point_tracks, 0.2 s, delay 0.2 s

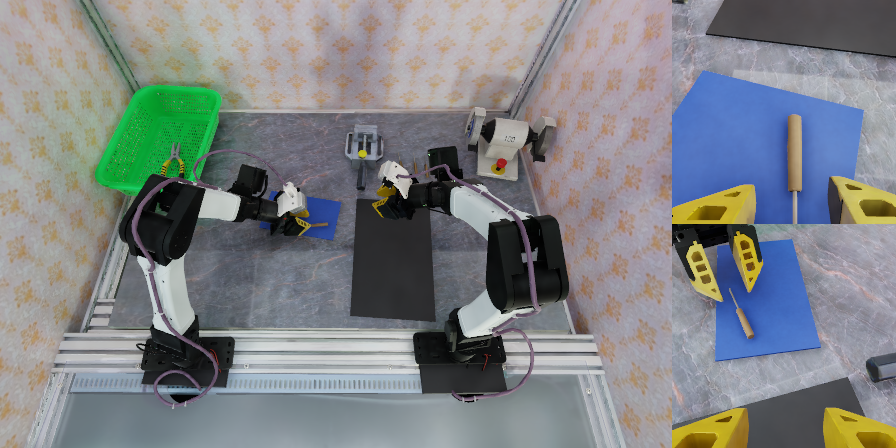R 105 -59 946, -78 3 62, 33 -82 46, 31. L -80 -10 1032, 84 19 51, 10 86 -50, 30. Camera 928, -1 -49 -87
0: (425.2, 195.6, 0.871)
1: (376.4, 208.0, 0.934)
2: (382.3, 191.3, 0.957)
10: (263.3, 210.4, 0.971)
11: (306.4, 228.2, 1.019)
12: (305.2, 212.0, 1.044)

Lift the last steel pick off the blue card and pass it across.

0: (424.9, 197.0, 0.868)
1: (375.6, 210.8, 0.928)
2: (381.0, 194.0, 0.953)
10: (263.3, 210.4, 0.971)
11: (306.4, 228.3, 1.019)
12: (305.2, 212.0, 1.044)
